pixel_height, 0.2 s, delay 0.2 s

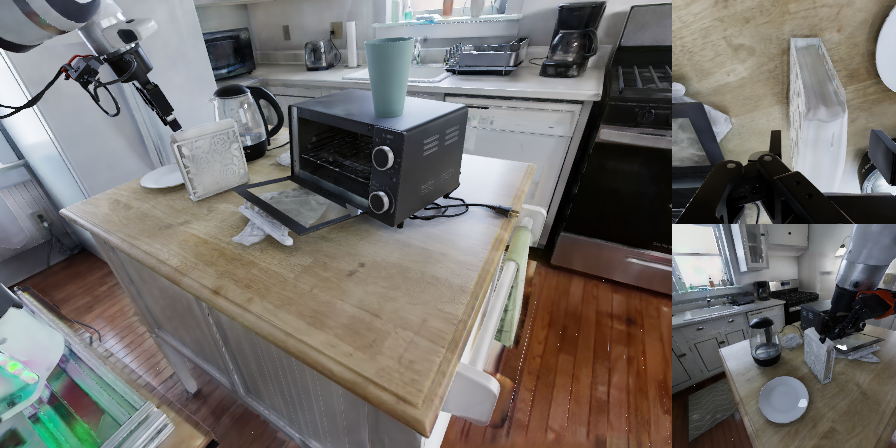R -397 194 759, 21 96 19, -63 -1 78, 65. Camera 391, -4 55 84, 100 8 0

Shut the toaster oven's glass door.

R180140178503495505475
